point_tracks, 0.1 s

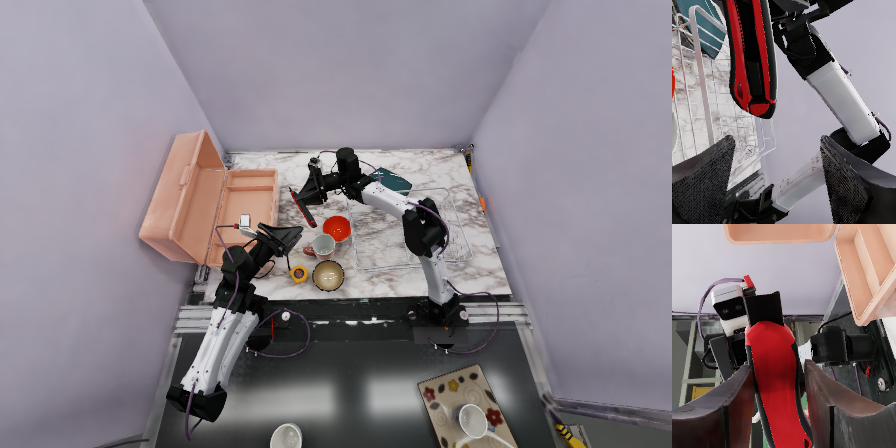R -115 -82 850, -97 25 -6, 6 44 90, 33. L -119 23 780, 57 -72 40, 19 -36 -92, 63. Camera 950, 0 -49 -87
0: (336.4, 189.6, 0.857)
1: (298.9, 194.2, 0.826)
2: (301.9, 202.9, 0.874)
10: (268.8, 263.4, 0.733)
11: (296.7, 227.1, 0.743)
12: (295.3, 236.2, 0.818)

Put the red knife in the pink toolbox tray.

0: (337.1, 187.9, 0.842)
1: (300.1, 195.7, 0.824)
2: (301.1, 199.0, 0.842)
10: (268.8, 263.4, 0.733)
11: (296.8, 227.0, 0.742)
12: (295.3, 236.3, 0.819)
